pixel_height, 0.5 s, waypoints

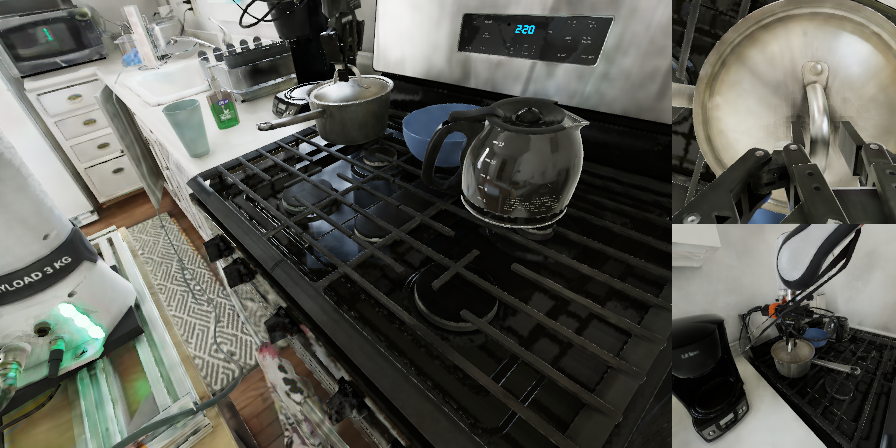R -1 202 773, 0 100 0, 51 0 86, 32. Camera 367, -8 62 78, 99 13 0

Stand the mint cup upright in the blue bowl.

R342057198501501502501
